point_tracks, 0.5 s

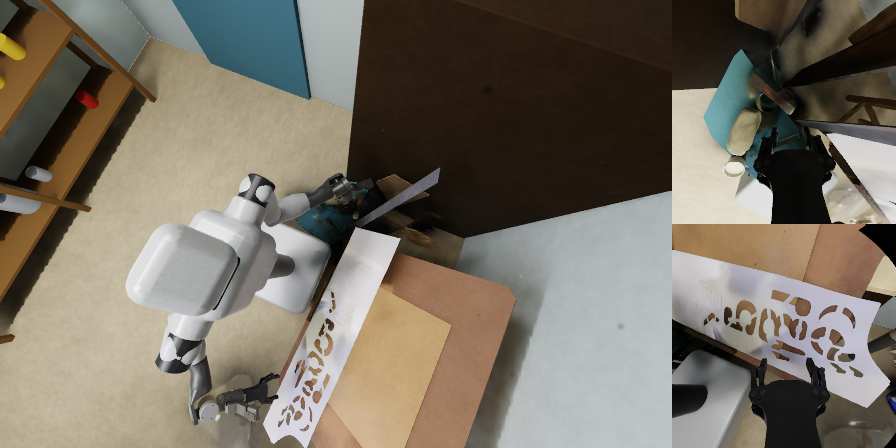R -249 678 1041, 80 10 59, -2 99 -15, 72. L 97 -105 1342, 28 22 93, 44 83 -33, 46. Camera 1492, 0 -17 -99
0: (247.0, 395.4, 0.971)
1: (276.8, 374.8, 1.048)
2: (275.6, 398.9, 1.034)
10: (348.8, 197.3, 1.230)
11: (357.0, 209.5, 1.331)
12: (351.2, 199.5, 1.353)

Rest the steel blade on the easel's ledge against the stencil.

10: (354.8, 207.7, 1.318)
11: (362.2, 213.4, 1.429)
12: (351.6, 209.5, 1.442)
